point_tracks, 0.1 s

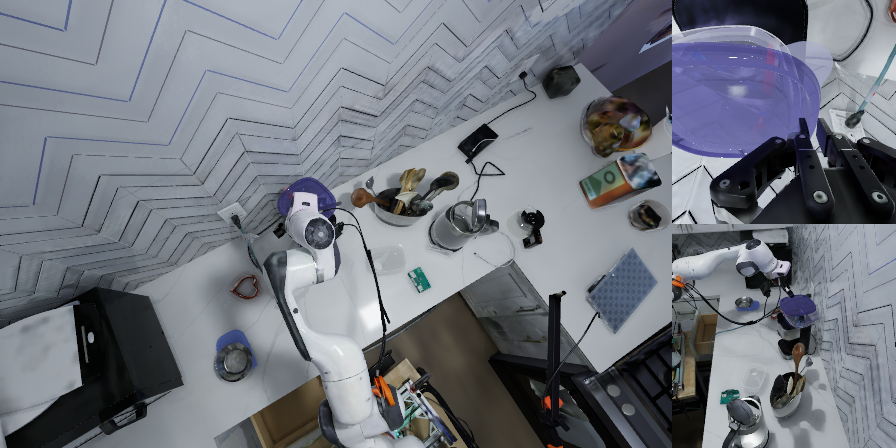R -153 -16 1050, -33 -11 94, -75 63 -20, 15. Camera 1348, 0 -30 -95
0: (296.0, 222.8, 0.937)
1: (292.1, 215.5, 1.053)
2: (283.4, 222.4, 1.046)

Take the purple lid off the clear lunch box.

0: (296.6, 222.9, 0.935)
1: (290.6, 217.6, 1.050)
2: (285.7, 221.5, 1.046)
